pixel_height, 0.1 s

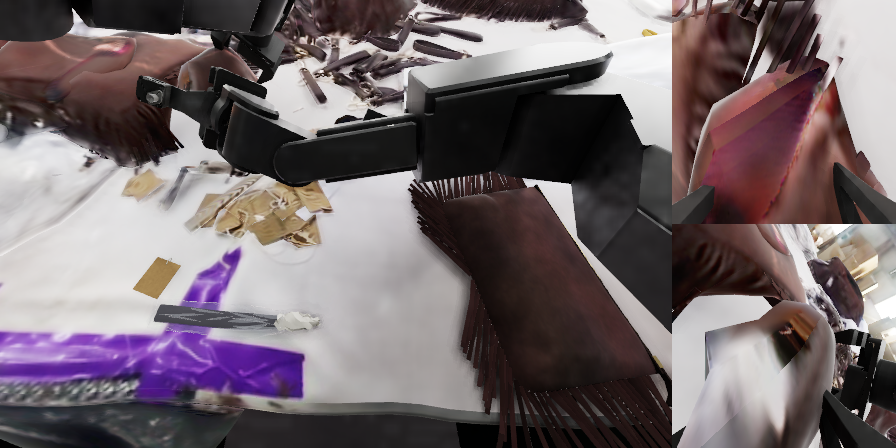R -183 245 376, -52 27 81, 39 -77 50, 48. L -191 278 527, -56 81 15, 81 58 -12, 68. Base. Camera 337, 0 86 52, 100 0 0

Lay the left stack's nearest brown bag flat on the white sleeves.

R218103091505503502467 L246086036494502500495 B500500500
